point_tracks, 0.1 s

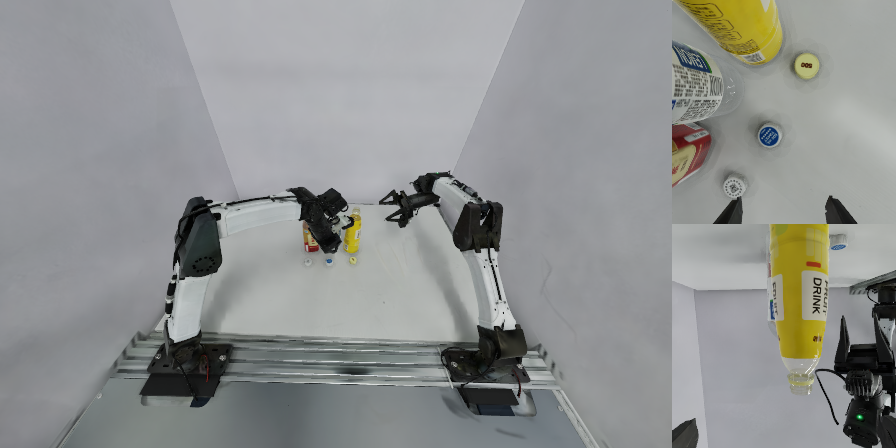R 195 -56 804, -95 28 13, 8 64 -77, 101. L -20 75 722, 22 53 82, 55 63 -55, 48. Camera 676, 1 -75 -66
0: (416.7, 200.9, 0.789)
1: (382.0, 201.3, 0.851)
2: (390.2, 219.3, 0.758)
10: (320.6, 227.8, 0.623)
11: (335.5, 252.2, 0.703)
12: (325.2, 238.8, 0.741)

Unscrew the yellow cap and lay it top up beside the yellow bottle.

0: (416.7, 200.8, 0.789)
1: (382.0, 201.2, 0.851)
2: (390.3, 219.4, 0.758)
10: (307.4, 222.8, 0.591)
11: (324.9, 249.1, 0.670)
12: (315.2, 235.1, 0.709)
